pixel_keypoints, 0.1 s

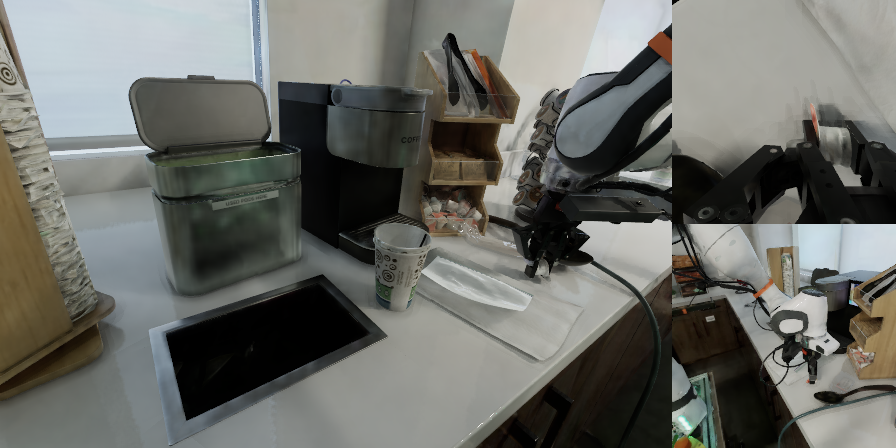R 390 90 627, -5 91 41, -100 -2 -6, 25. Camera 340, 5 -91 -41

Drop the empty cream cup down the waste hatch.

R727460473717550474697549474
